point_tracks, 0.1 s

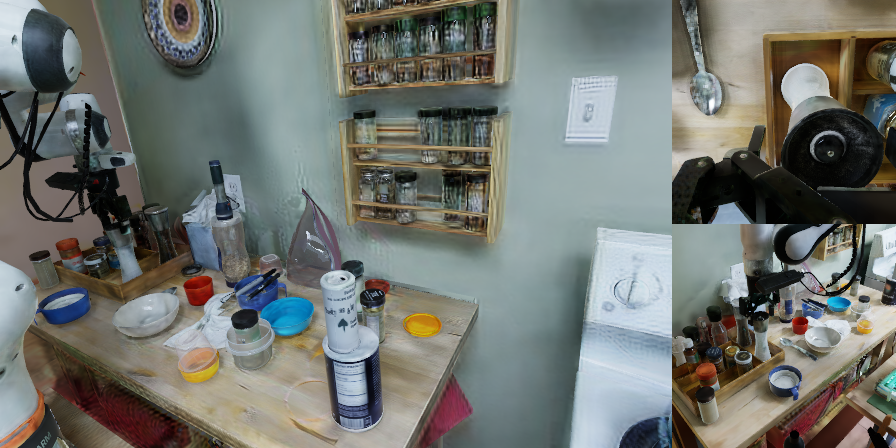R -577 20 1075, 9 93 36, -84 -13 53, 83. Camera 526, -9 -93 -36
0: (103.7, 188.0, 1.032)
1: (128.1, 234.4, 1.047)
2: (106.6, 229.1, 1.102)

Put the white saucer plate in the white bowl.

0: (98.9, 179.3, 1.020)
1: (123.5, 226.3, 1.036)
2: (102.2, 221.5, 1.091)
